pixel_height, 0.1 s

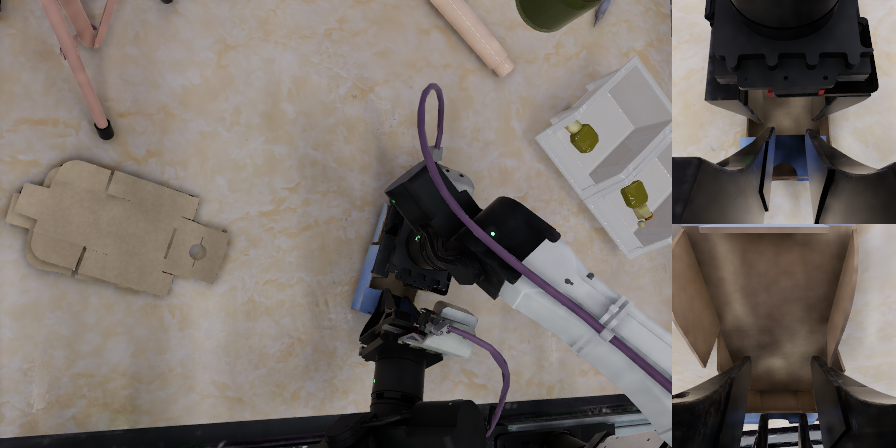R 250 689 -25, 0 100 -1, 95 0 -30, 48. L 239 650 -60, 28 44 85, 95 0 -31, 27. Camera 703, 24 97 6, 97 -24 0

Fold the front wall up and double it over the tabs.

R393272012499500499501 L388303044500500502499
